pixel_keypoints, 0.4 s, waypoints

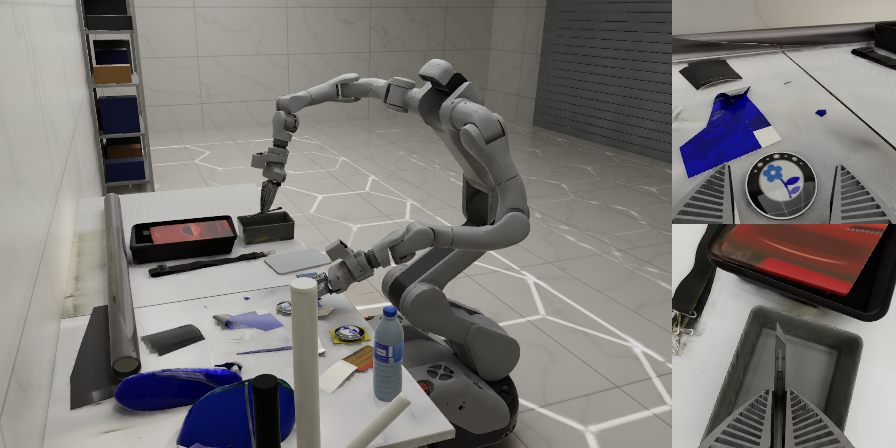R -270 -58 2241, -24 96 16, -60 -28 75, 9. L -116 213 1726, -88 45 17, 0 -34 94, 89. Camera 831, 0 -94 -34

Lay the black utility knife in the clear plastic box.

R437447507432493508429491505 L494589504459604500458629505
